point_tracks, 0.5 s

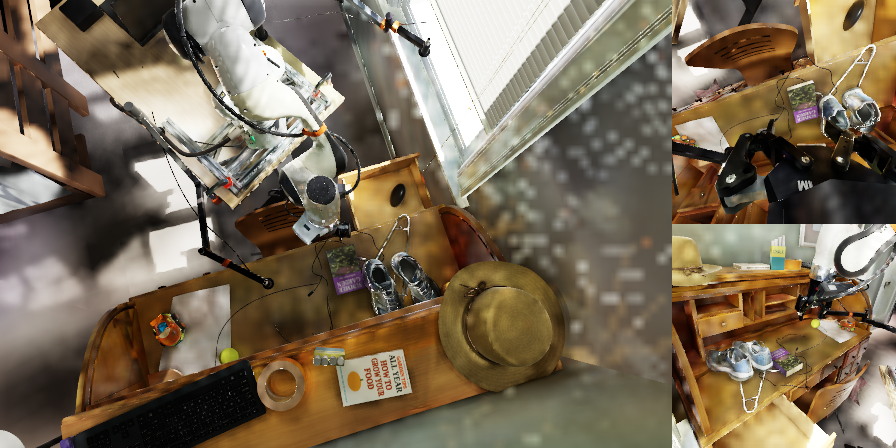R -31 43 1216, 1 35 93, 100 4 -3, 88. Camera 1642, 0 -18 -98
0: (324.4, 224.1, 1.104)
1: (308.5, 237.0, 1.218)
2: (343.3, 238.6, 1.215)

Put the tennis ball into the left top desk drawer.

0: (301.7, 234.1, 1.062)
1: (287.0, 249.7, 1.172)
2: (323.3, 248.6, 1.173)
